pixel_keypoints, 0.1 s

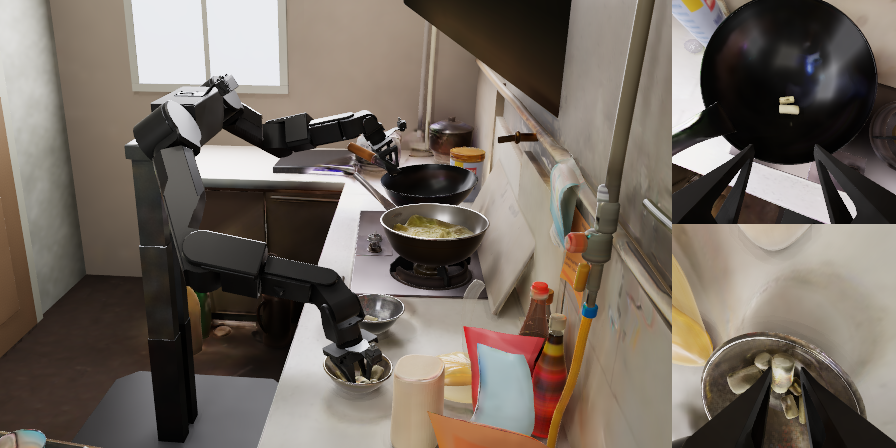R 50 327 1463, 24 93 27, -83 34 -43, 31. L 188 -207 2327, 52 75 40, 22 34 -91, 68. Camera 830, 0 -94 -34

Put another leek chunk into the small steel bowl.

R511657500533726499515740501 L538365500560414498552402502
